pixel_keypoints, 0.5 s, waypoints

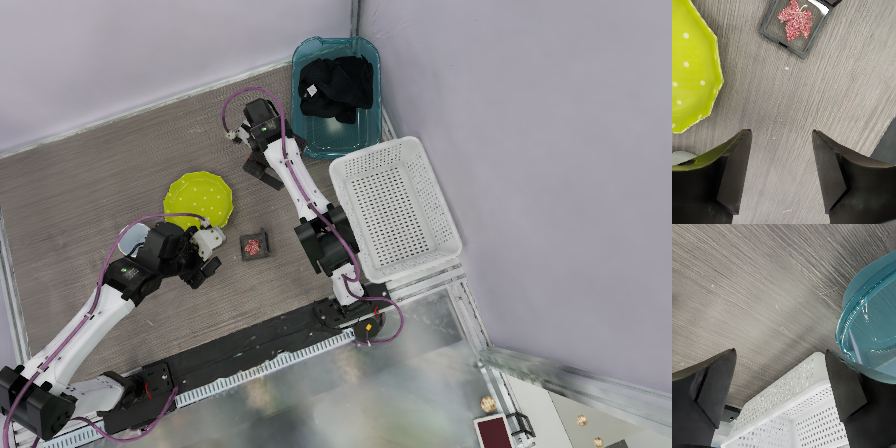R -124 -142 1031, -13 7 99, 50 -86 12, 86. L -327 93 1000, 41 -10 91, 62 76 -19, 59. Camera 1107, 0 -20 -98

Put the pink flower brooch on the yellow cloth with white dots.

R458397498445446494468392501 L351553522394561519382524517
